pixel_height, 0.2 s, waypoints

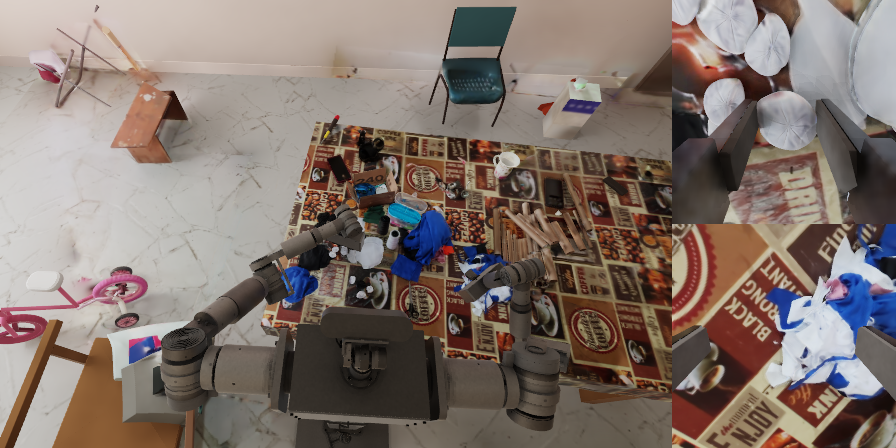R 491 1201 467, 2 96 28, 80 -18 57, 80. L 41 1291 660, 5 100 3, 93 -3 -37, 30. Camera 1331, 0 86 52, 100 0 0

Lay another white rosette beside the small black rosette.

R471286130500500500500 L367272036501531489489
